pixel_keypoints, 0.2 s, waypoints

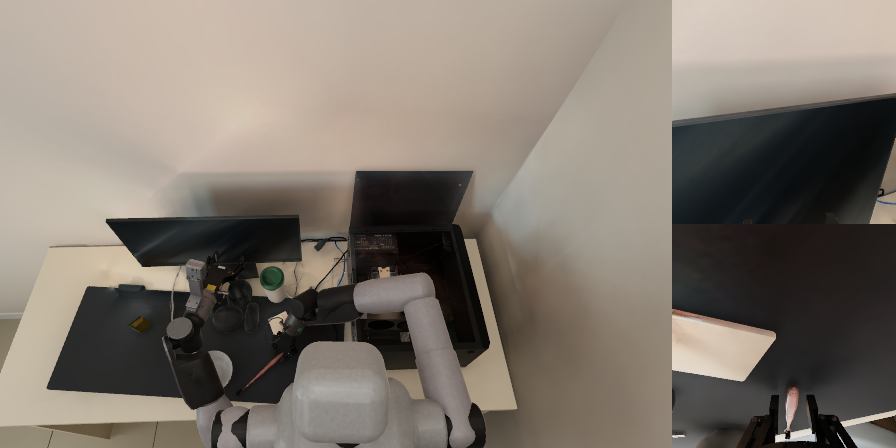R -179 412 1285, -38 75 54, 69 62 -37, 25. L -314 99 1187, 22 -67 71, 97 21 -11, 70. Camera 1333, 2 -53 -85

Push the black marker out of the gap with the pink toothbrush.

R456662505440690503447702506
